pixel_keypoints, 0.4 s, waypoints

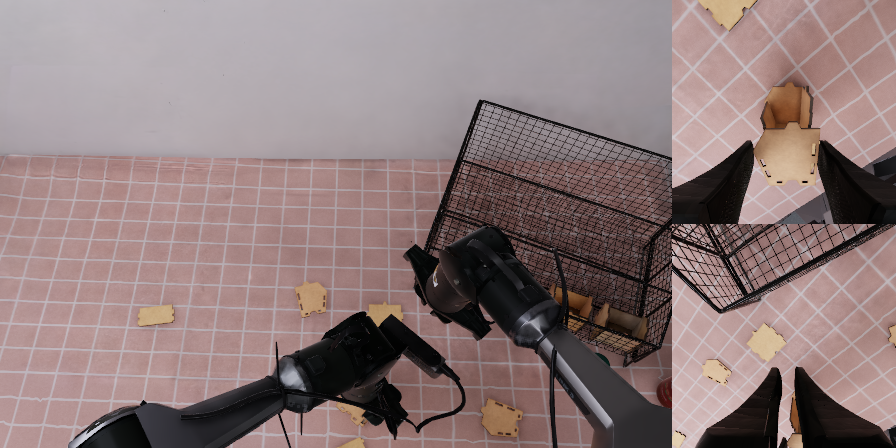R 138 110 833, -7 34 94, 64 73 -22, 12. L 32 237 835, 1 47 88, 74 59 -33, 51. Camera 939, 1 -47 -88

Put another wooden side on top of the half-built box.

R621584499591606499605628500 L527721505539775507507731502
